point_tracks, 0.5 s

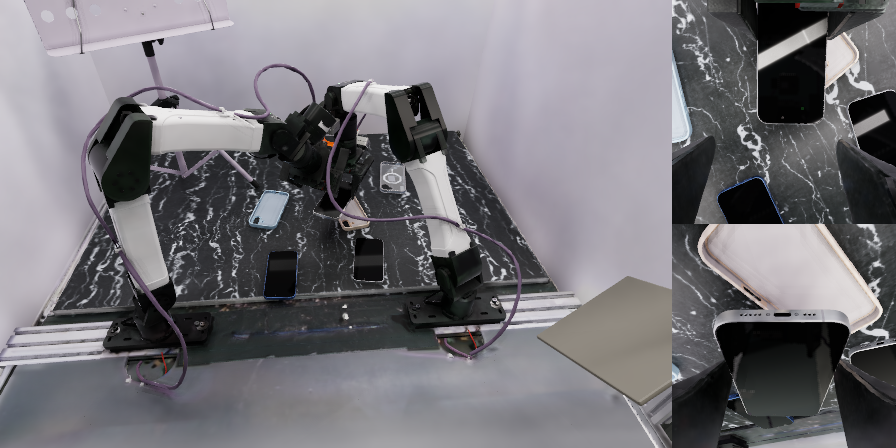R 13 -88 1068, 3 76 65, 92 23 -31, 72. L -41 -88 943, 27 11 96, 92 26 -29, 85. Camera 719, 0 -75 -66
0: (339.9, 150.3, 0.990)
1: (324.9, 186.7, 1.082)
2: (357.3, 194.0, 1.054)
10: (299.7, 174.0, 0.828)
11: (339.1, 191.5, 0.927)
12: (297.9, 180.7, 0.958)

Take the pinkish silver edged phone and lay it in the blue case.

0: (342.3, 142.5, 0.976)
1: (329.1, 180.2, 1.066)
2: (355.7, 187.1, 1.042)
10: (305.6, 177.6, 0.842)
11: (344.6, 195.3, 0.939)
12: (304.4, 183.7, 0.972)
